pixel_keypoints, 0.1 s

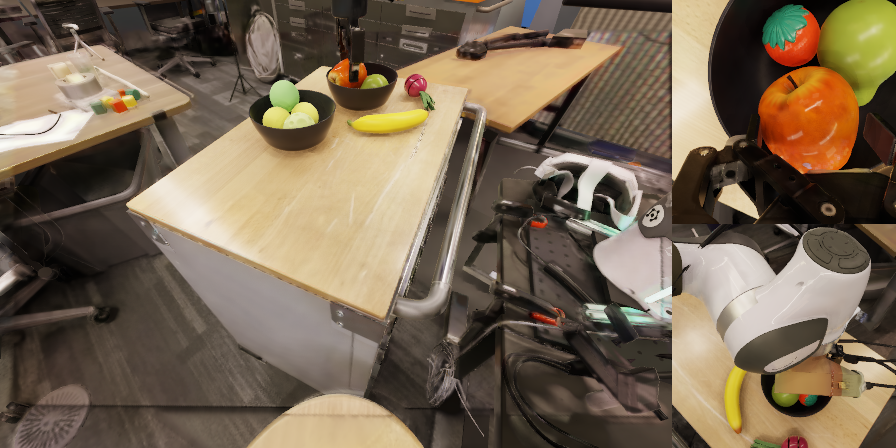R 29 -355 646, 2 68 74, 21 72 -66, 83. Camera 305, -2 -67 -74

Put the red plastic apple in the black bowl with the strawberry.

R513171484508257484517279491
